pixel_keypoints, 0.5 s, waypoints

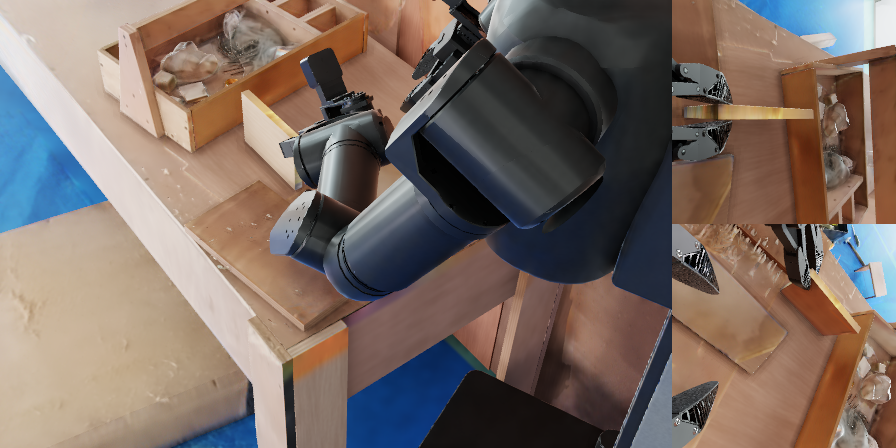R 117 -215 1481, -55 49 67, 26 -67 70, 92. L -73 -135 1475, -47 -2 88, 81 -41 42, 16. Camera 1037, 0 -71 -70

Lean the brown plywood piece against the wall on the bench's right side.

L489372500476367506438392494
